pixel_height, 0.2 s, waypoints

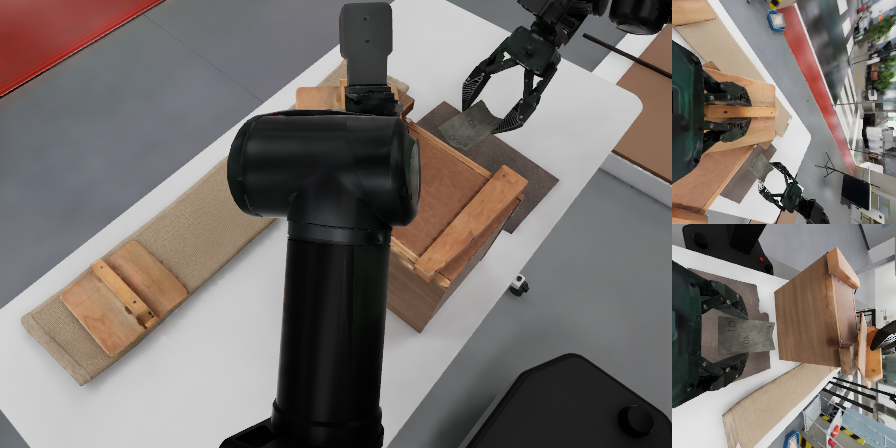R 244 686 623, -55 69 -46, -63 1 77, 64. L 18 526 480, -6 67 74, 100 2 6, 19. Camera 780, 0 85 52, 100 0 0

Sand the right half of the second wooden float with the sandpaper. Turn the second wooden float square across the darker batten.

R474105128502496500489 L352122255501489499481
